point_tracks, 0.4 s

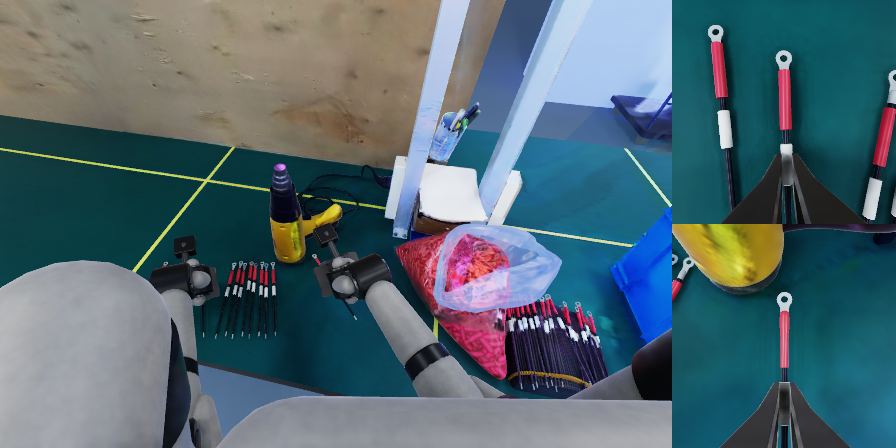R -20 117 785, -33 13 93, 87 -34 36, 6. L -320 151 789, -17 20 97, 96 -20 21, 6. Base. Camera 690, 2 -70 -71
0: (345.6, 274.0, 0.673)
1: (322.5, 275.7, 0.780)
2: (332.3, 271.4, 0.790)
10: (188.4, 286.5, 0.673)
11: (207.2, 286.0, 0.792)
12: (195.7, 288.7, 0.786)
base: (0.000, 0.000, 0.000)

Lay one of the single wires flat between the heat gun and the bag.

0: (345.5, 274.1, 0.673)
1: (323.7, 275.2, 0.781)
2: (331.2, 271.9, 0.789)
10: (186.8, 276.6, 0.651)
11: (205.2, 277.1, 0.769)
12: (196.2, 279.0, 0.765)
